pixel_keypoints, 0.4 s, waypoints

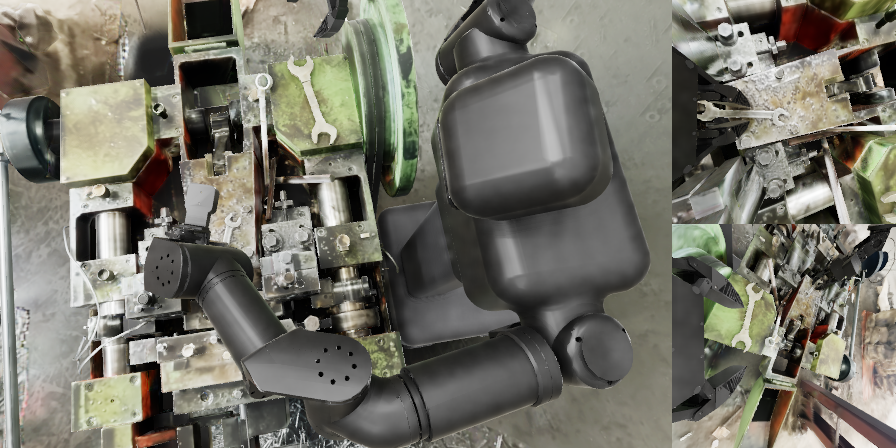R -67 -393 879, -48 51 72, -53 -82 22, 94. L -241 59 941, 4 3 100, 99 16 -4, 25. Camera 913, 0 -24 -97

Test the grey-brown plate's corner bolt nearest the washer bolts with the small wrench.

L368543494398543495375537495
